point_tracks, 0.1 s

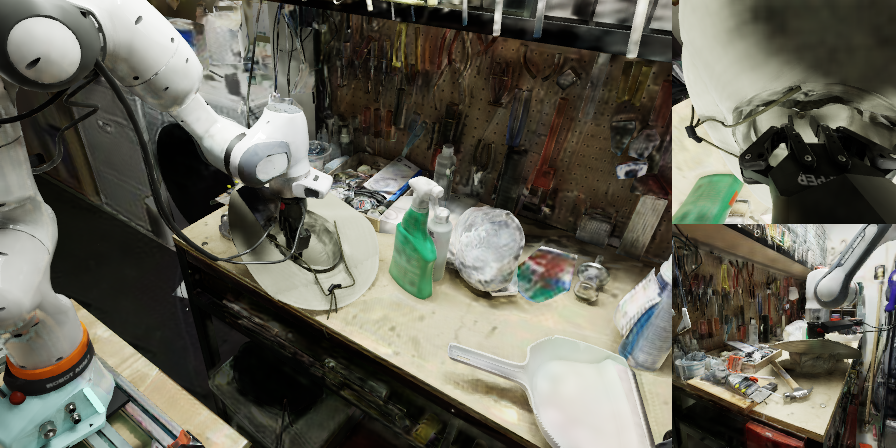R -97 61 1067, 0 82 57, -48 -50 72, 35. Camera 693, 0 -82 -58
0: (291.3, 206.5, 0.998)
1: (299.3, 256.7, 1.047)
2: (289.3, 243.8, 1.087)

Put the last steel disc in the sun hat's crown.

0: (290.7, 205.5, 0.996)
1: (298.7, 256.0, 1.044)
2: (288.6, 243.1, 1.084)
